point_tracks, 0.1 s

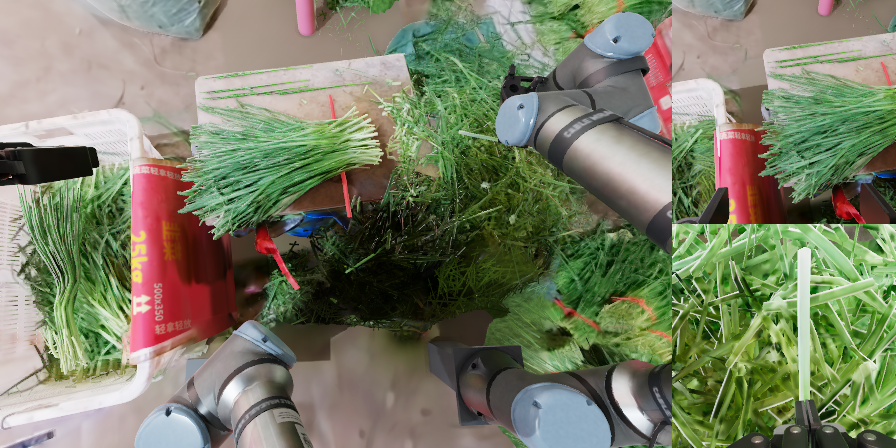R 422 -215 749, -3 22 98, 20 -96 22, 3. L -305 -72 321, -4 -29 96, 100 -1 4, 87. Camera 738, 2 -22 -98
0: (536.6, 110.5, 0.632)
1: (503.6, 142.7, 0.746)
2: (504.3, 134.4, 0.751)
10: (-98.2, 170.5, 0.206)
11: (104.0, 157.1, 0.323)
12: (0.9, 157.7, 0.319)

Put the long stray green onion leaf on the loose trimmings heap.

0: (533.6, 114.7, 0.644)
1: (501.7, 145.9, 0.759)
2: (502.4, 137.8, 0.764)
